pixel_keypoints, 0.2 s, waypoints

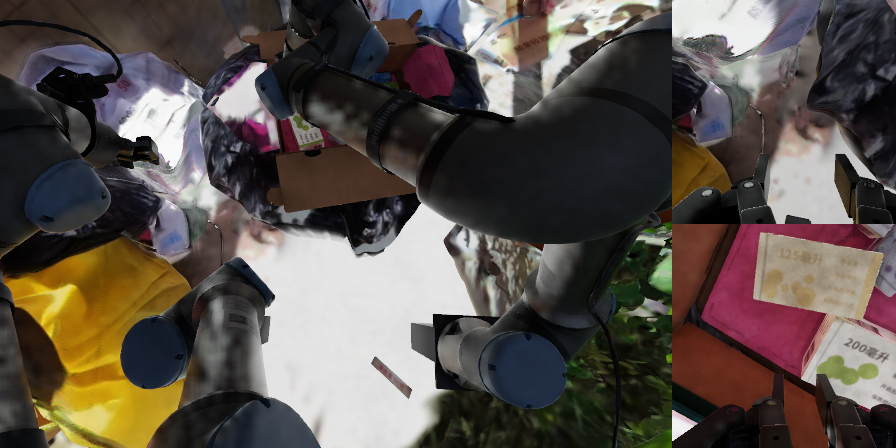R -107 -310 753, -27 26 93, 65 76 -3, 24. L -388 -126 607, -2 1 100, 99 -16 2, 46. Camera 1201, -2 -27 -96

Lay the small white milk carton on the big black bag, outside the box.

R468267488447307487476335497 L261382500325402500290410500
